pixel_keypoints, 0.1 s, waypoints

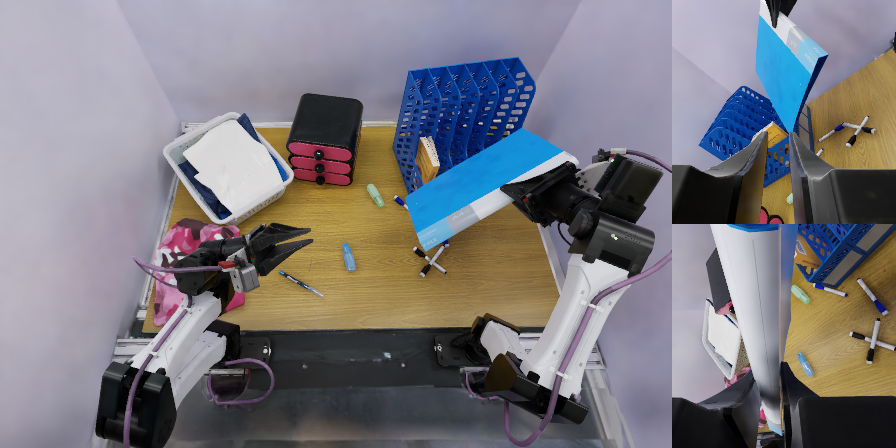R 338 -66 710, -18 -49 86, 60 64 49, 14. L -60 27 713, 97 -12 -21, 18 94 28, 17. Camera 962, 0 -49 -87

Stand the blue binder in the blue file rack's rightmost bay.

R750491488700433483706439473 L412531501471531500468509502
